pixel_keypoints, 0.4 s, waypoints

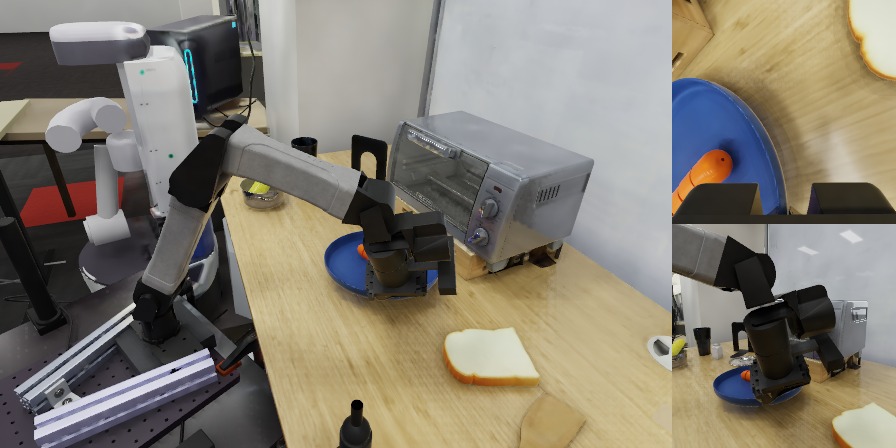R 81 131 781, 29 54 79, -11 84 -53, 6. Camera 562, 0 -86 -52

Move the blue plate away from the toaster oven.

R465527573484562566484576571
